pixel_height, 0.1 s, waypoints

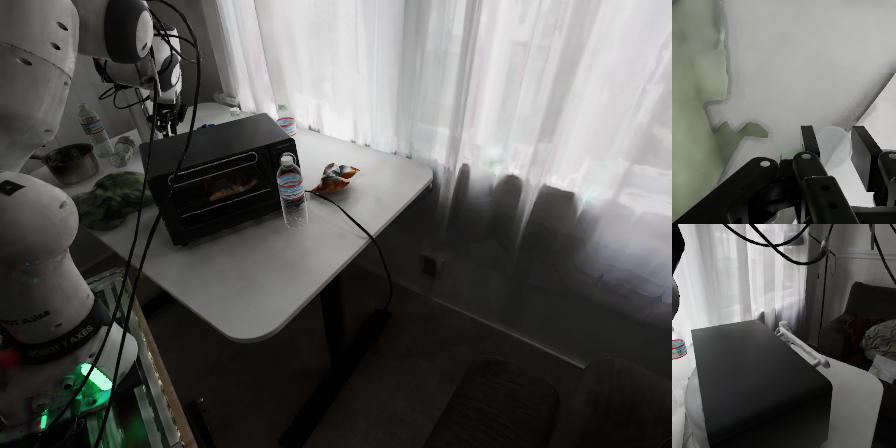R -564 498 1138, -32 93 20, 54 0 84, 27. Camera 627, -4 62 78, 100 7 0

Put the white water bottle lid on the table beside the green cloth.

R169140107500499501474
